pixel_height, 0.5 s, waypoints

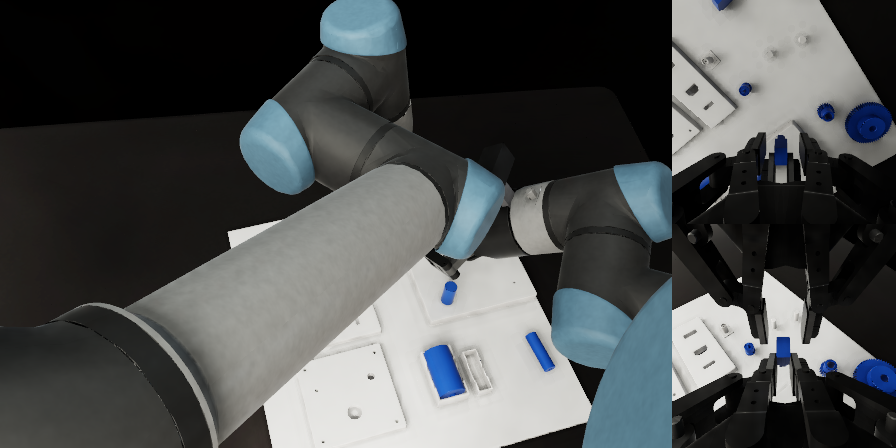R 104 663 433, -67 68 29, 41 0 91, 12. L 69 648 450, 16 98 -8, 41 0 91, 31. Camera 755, 0 82 57, 100 0 0

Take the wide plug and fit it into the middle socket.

R419239092500500500489 L391224101500500500501
